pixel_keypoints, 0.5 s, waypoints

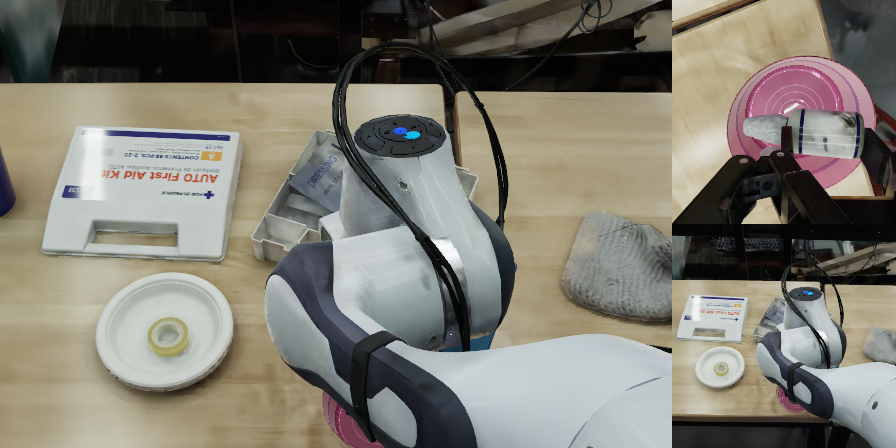R 43 174 927, -1 71 70, -37 65 -66, 51. Camera 900, -1 -64 -77

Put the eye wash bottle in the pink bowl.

R545674521544759508534797537
